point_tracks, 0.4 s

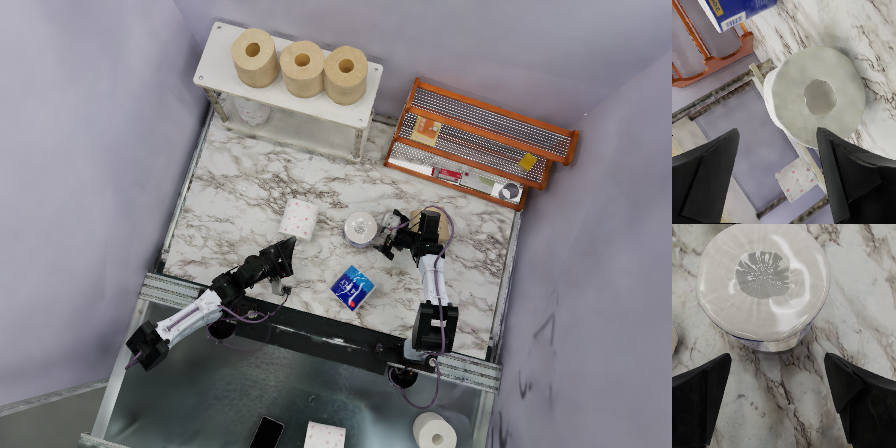R 145 31 1460, -80 -25 55, 39 -91 16, 89. L -151 62 1418, 74 -37 57, -54 18 82, 73. Camera 1522, 0 -18 -98
0: (414.2, 243.7, 1.395)
1: (374.6, 249.2, 1.452)
2: (387.2, 218.4, 1.469)
10: (255.9, 259.4, 1.350)
11: (281.5, 245.8, 1.456)
12: (294.8, 241.4, 1.379)

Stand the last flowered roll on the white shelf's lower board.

0: (413.2, 244.8, 1.398)
1: (373.4, 251.1, 1.451)
2: (385.4, 220.0, 1.471)
10: (256.9, 259.7, 1.351)
11: (283.0, 246.8, 1.457)
12: (296.2, 242.5, 1.380)
